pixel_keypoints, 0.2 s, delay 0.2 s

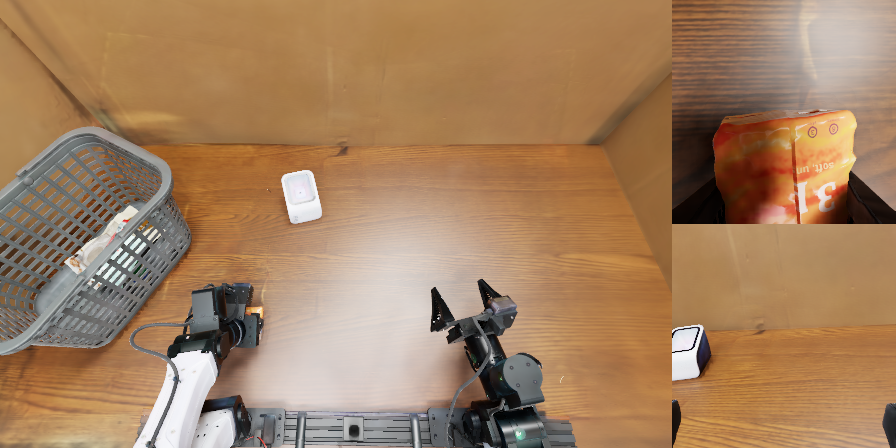R 243 130 688, -23 -84 49, 96 -11 25, 101. L -204 234 819, 14 9 99, 99 0 -14, 50. Camera 858, -1 -47 -88

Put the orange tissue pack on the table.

R649690500 L391665500426649501401647500
